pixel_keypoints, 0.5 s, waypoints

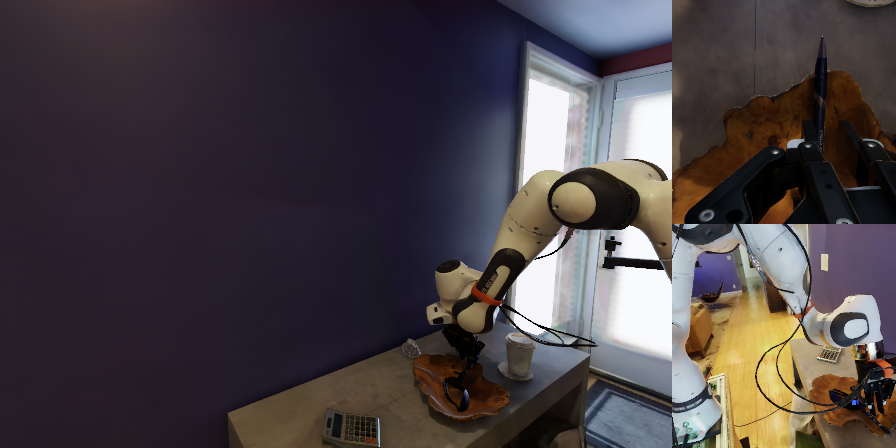R 410 419 1031, 29 89 37, 58 14 -80, 23. Camera 635, -1 -99 -13

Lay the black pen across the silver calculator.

R626668516623704519637716512
